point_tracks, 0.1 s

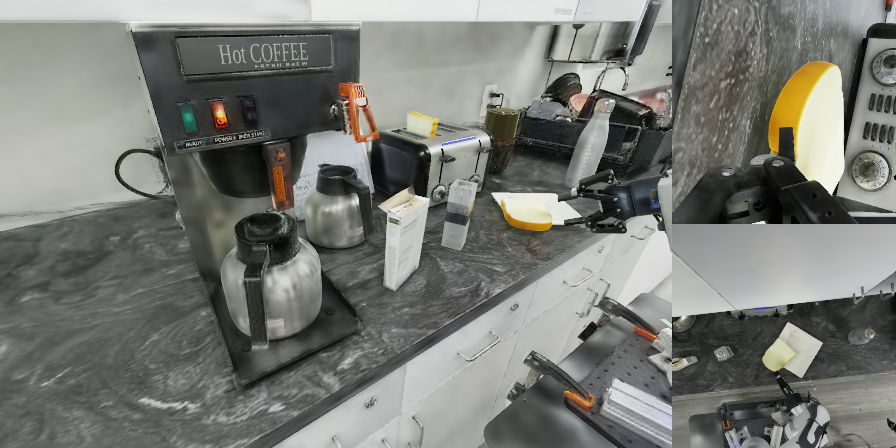R 523 -31 736, -74 18 65, -41 -88 -23, 57. Camera 426, -3 -87 -49
0: (636.2, 198.2, 0.659)
1: (569.7, 225.4, 0.745)
2: (561.2, 195.2, 0.728)

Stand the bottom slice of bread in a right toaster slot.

0: (634.9, 210.4, 0.669)
1: (568.7, 234.4, 0.756)
2: (561.3, 204.8, 0.738)
